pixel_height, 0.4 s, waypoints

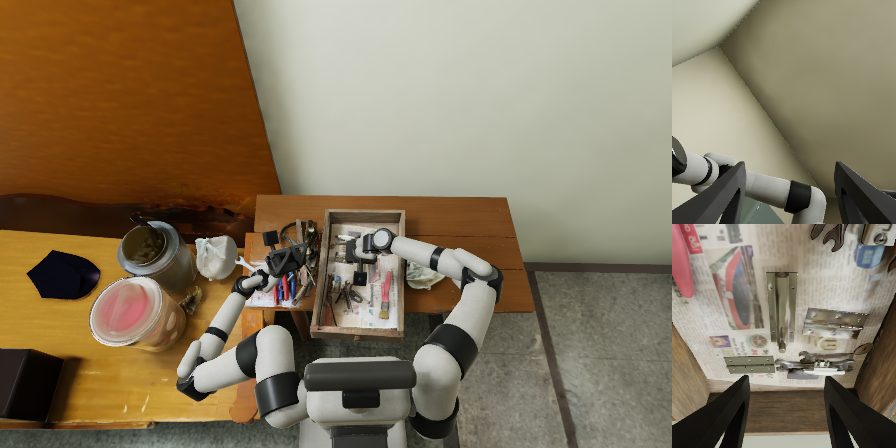R 54 1136 571, 1 97 26, -100 -1 8, 45. L -134 905 483, 54 -84 8, -71 -50 -50, 53. Camera 1278, -2 85 53, 100 3 0

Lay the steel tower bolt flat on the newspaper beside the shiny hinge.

R362257143498501499502 L297249373500500500501
